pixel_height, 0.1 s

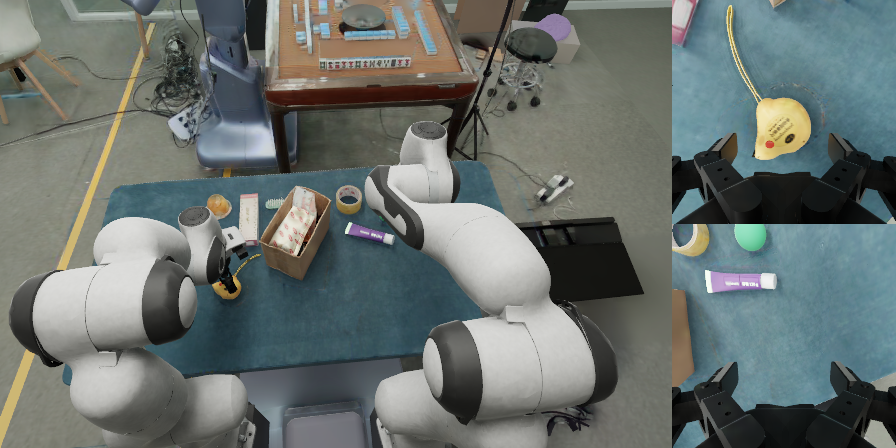R 185 865 581, 0 100 0, 93 0 -36, 85. L -319 1065 510, 0 100 0, 56 0 -83, 85. Camera 1147, 1 83 55, 100 -1 0

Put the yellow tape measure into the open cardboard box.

R402224285500500500500 L226279081500500500500
